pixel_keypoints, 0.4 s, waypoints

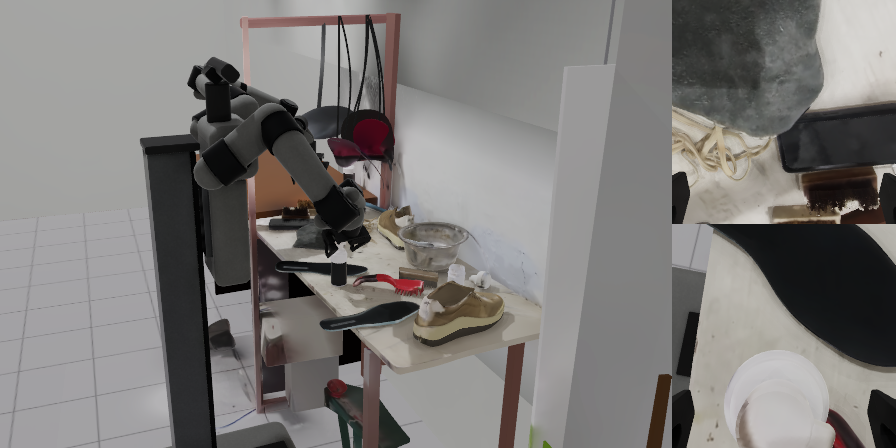R 12 76 1925, -26 68 69, 84 -19 51, 81. L -93 -141 2246, 0 94 35, -99 -5 12, 89. Camera 837, 0 -94 -34

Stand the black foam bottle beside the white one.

R515505504495551509512544498 L472384500
